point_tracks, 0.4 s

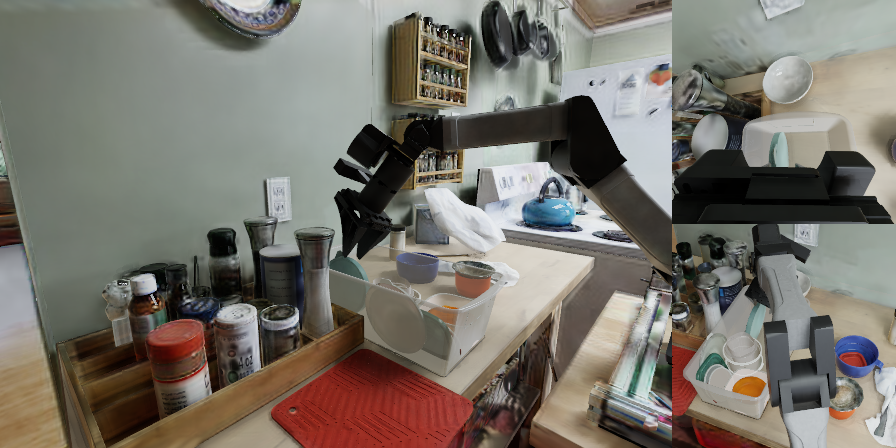R 36 57 641, -54 74 40, 71 16 68, 38. Camera 312, -2 -98 -21
0: (391.6, 206.5, 0.593)
1: (344.1, 251.1, 0.621)
2: (364.0, 254.0, 0.661)

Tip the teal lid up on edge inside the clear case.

0: (387.7, 202.2, 0.558)
1: (334.2, 243.3, 0.598)
2: (357.4, 242.7, 0.646)
